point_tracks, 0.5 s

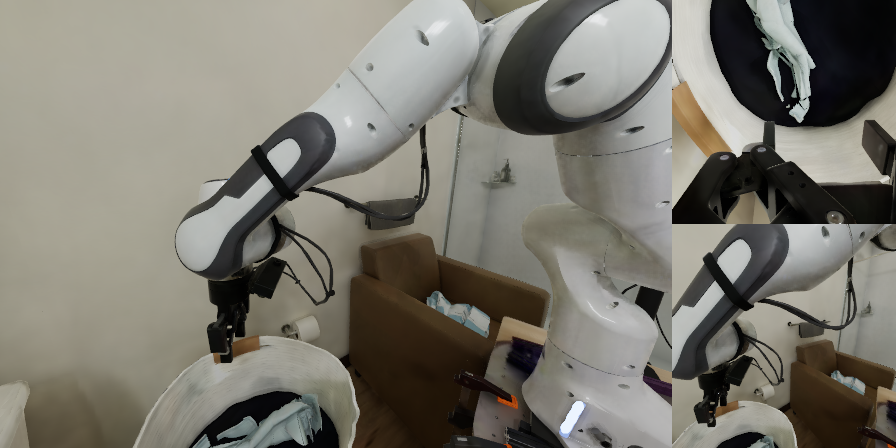R -217 260 472, -3 98 22, 5 22 -97, 67. Camera 446, 1 -97 -22
0: (230.2, 294.6, 0.446)
1: (241.8, 331.6, 0.514)
2: (225.5, 362.4, 0.430)

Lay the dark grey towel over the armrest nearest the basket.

0: (264.7, 257.2, 0.531)
1: (280.2, 285.3, 0.618)
2: (283.5, 305.3, 0.542)
